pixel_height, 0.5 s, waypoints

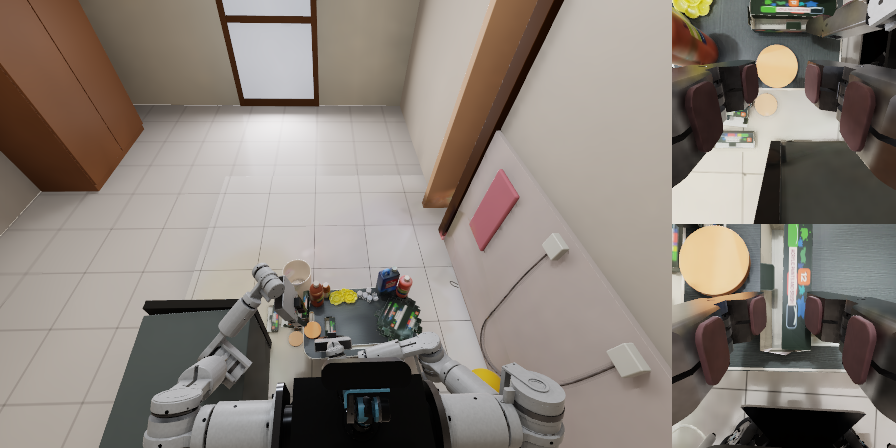R 2 1494 523, -3 91 41, 100 1 5, 47. L -133 1352 573, 28 96 2, 6 1 -100, 57. Camera 1549, 1 76 65, 100 -2 0

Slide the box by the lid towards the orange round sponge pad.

R330338055500500497499 L303319196499500500499
